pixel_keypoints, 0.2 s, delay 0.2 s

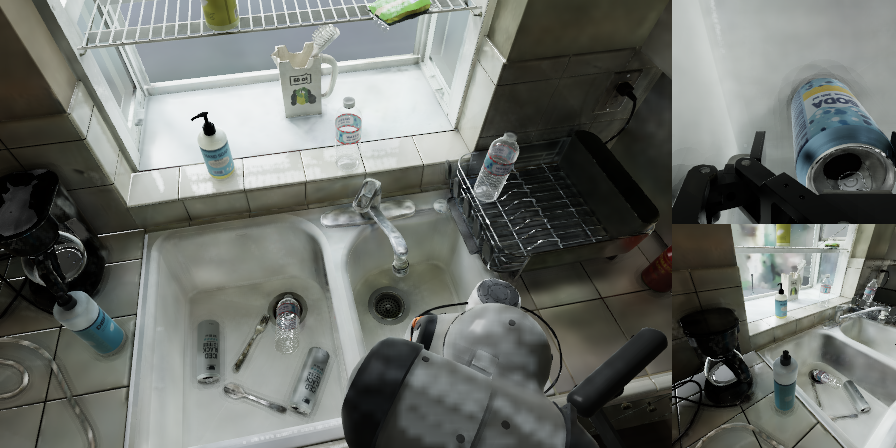R 310 326 986, 11 60 79, -5 -79 61, 87. Camera 885, -1 -60 -80

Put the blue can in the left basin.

R643679518641745515630673518
